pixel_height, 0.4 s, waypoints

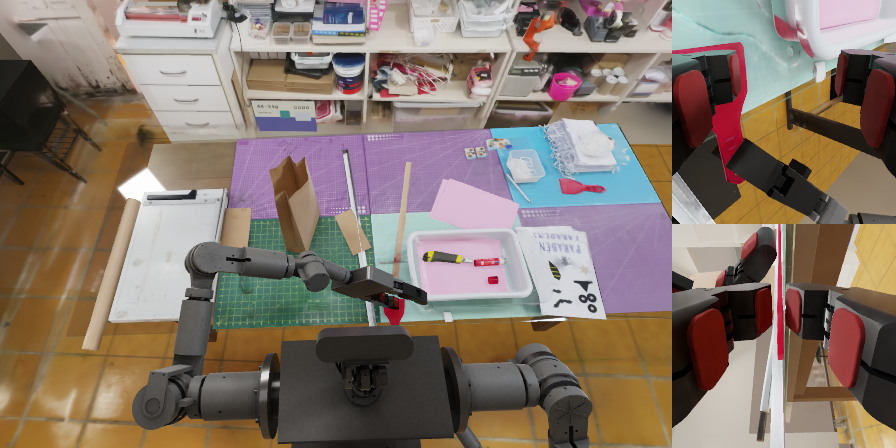R 175 1323 328, -52 0 85, -1 100 -1, 21. L 220 1264 420, 73 69 -3, 68 -72 -14, 106. Camera 1325, -2 86 50, 100 2 0

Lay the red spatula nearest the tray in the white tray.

R395331003500500500479 L408301061500501500500
